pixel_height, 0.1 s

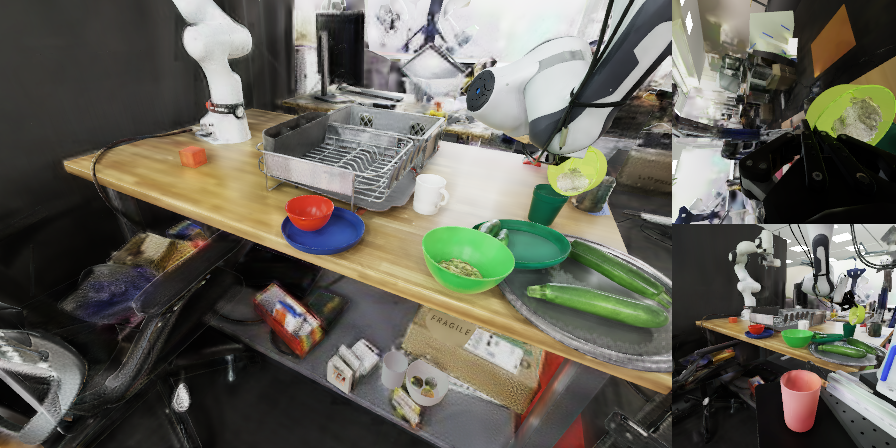R 550 221 700, 88 36 31, -24 91 -34, 4. Camera 412, 2 53 84, 100 -3 0

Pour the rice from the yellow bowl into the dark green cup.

R576139201507500484496
